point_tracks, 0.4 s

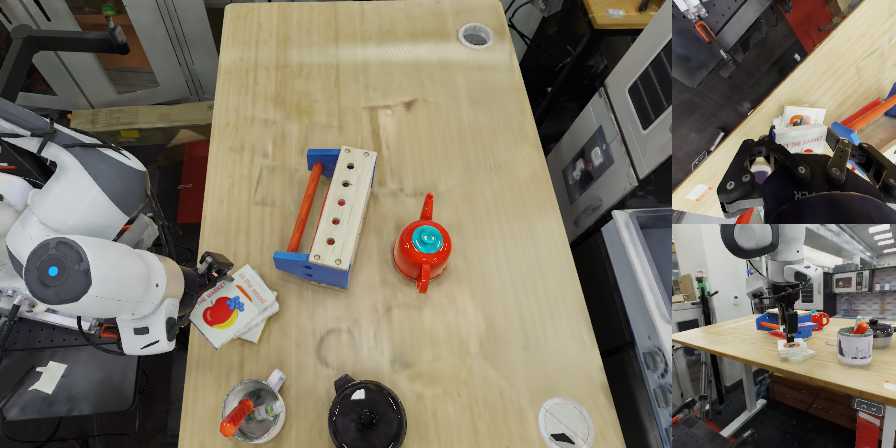R -213 125 786, 20 22 95, 64 -77 5, 86. Camera 848, 1 -45 -89
0: (175.2, 291.2, 0.671)
1: (192.3, 320.9, 0.784)
2: (232.3, 273.1, 0.789)

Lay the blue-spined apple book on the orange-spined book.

0: (174.1, 290.9, 0.674)
1: (198.6, 311.5, 0.787)
2: (223.6, 281.8, 0.790)
